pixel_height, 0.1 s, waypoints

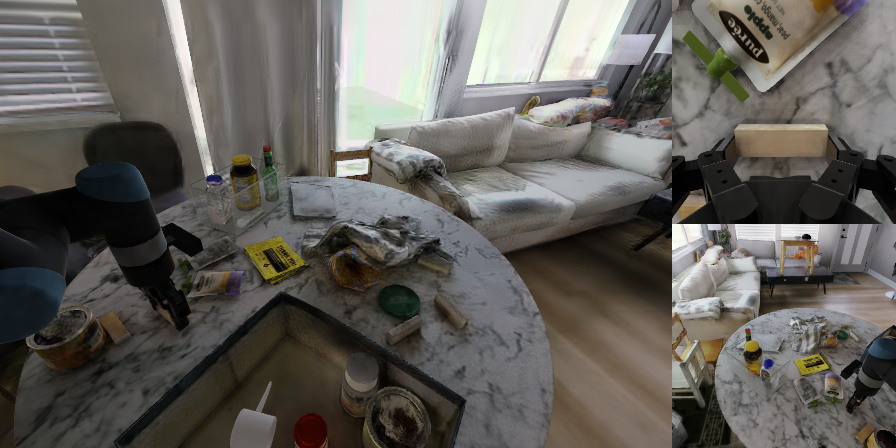R -314 477 381, 0 100 0, 82 0 -57, 73. Camera 494, 1 56 83, 100 -2 0

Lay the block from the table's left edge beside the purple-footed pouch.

R170313017500500500512
